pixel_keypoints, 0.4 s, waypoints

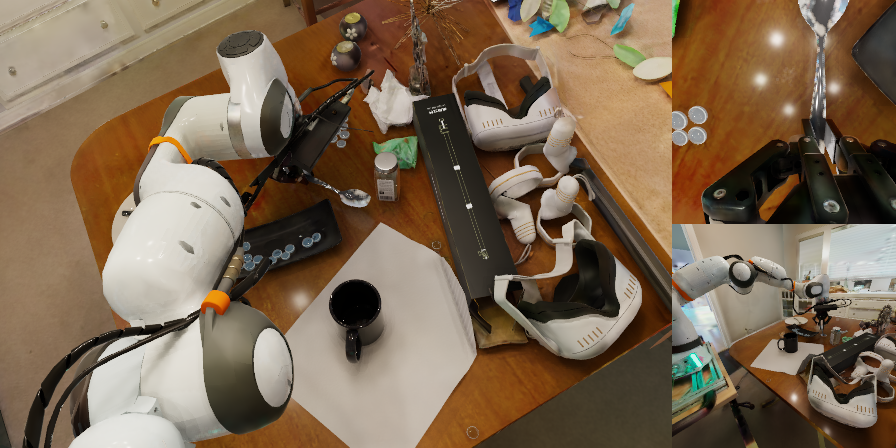R -60 -95 1030, 23 47 85, -51 80 -31, 15. Camera 866, -13 -50 -85

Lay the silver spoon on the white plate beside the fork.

R450371489472425486467436490
